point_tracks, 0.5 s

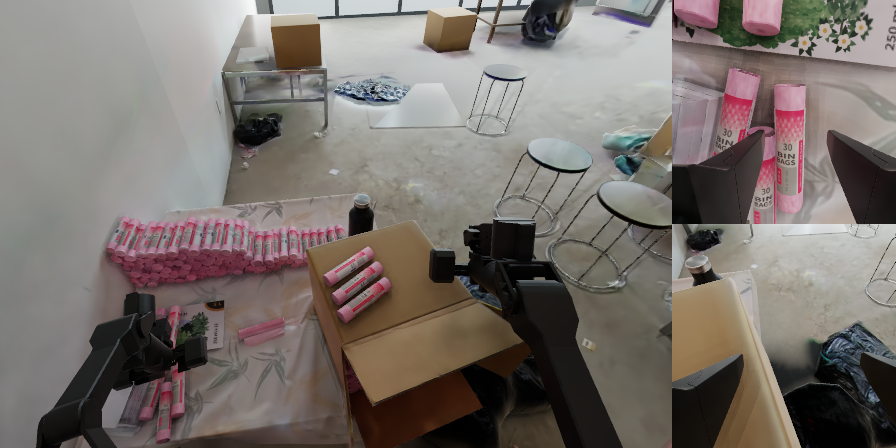R 273 70 663, 2 -14 99, 100 2 -2, 86. L -380 343 741, -3 62 78, 95 -22 21, 43. Camera 819, -1 -71 -71
0: (493.1, 274.8, 0.544)
1: (440.8, 257.1, 0.664)
2: (491.9, 258.0, 0.662)
10: (151.3, 355.4, 0.647)
11: (187.7, 366.4, 0.747)
12: (158.9, 374.9, 0.734)

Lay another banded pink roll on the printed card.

0: (493.2, 274.8, 0.544)
1: (441.0, 257.1, 0.664)
2: (492.1, 258.0, 0.662)
10: (153.2, 368.3, 0.636)
11: (189.6, 377.3, 0.737)
12: (160.5, 386.6, 0.723)
